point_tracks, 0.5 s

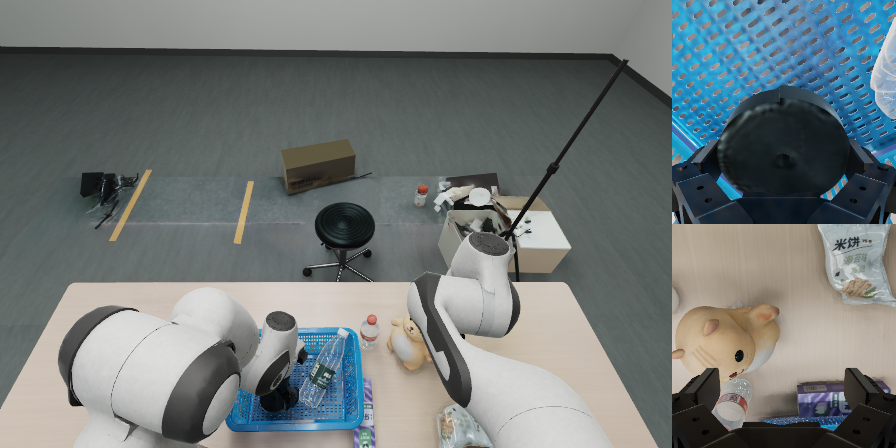R 262 257 870, -2 68 73, -5 73 -68, 85. L -174 489 1005, -15 81 56, 85 39 -34, 80. Camera 1110, 2 -68 -73
0: (456.8, 303.8, 0.782)
1: (440.3, 310.2, 0.906)
2: (447.0, 350.3, 0.834)
10: (276.2, 372.9, 0.938)
11: (288.3, 407.8, 0.988)
12: (260.1, 388.0, 1.022)

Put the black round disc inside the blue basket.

0: (456.9, 303.8, 0.782)
1: (440.3, 310.2, 0.906)
2: (447.0, 350.3, 0.834)
10: (276.9, 374.7, 0.949)
11: (285.2, 406.4, 1.004)
12: (264.3, 391.6, 1.029)
